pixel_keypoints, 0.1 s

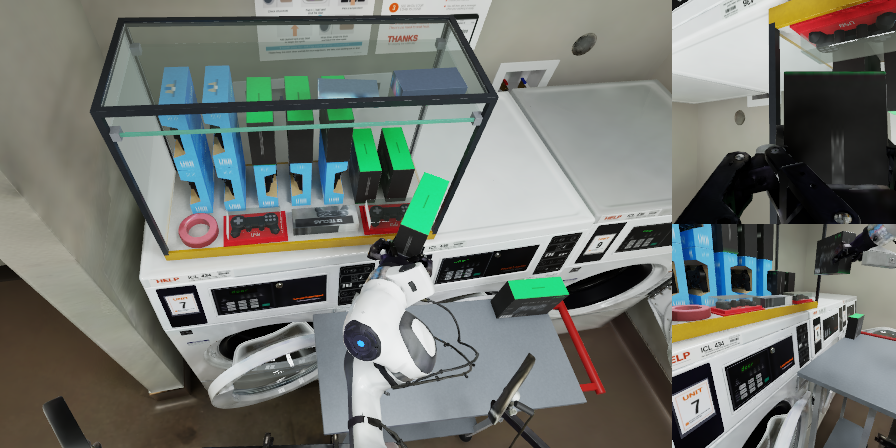R 166 49 964, 36 -42 83, -90 -39 20, 60. Camera 1028, 7 -58 -81

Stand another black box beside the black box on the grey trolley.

R569587534595563530581550526
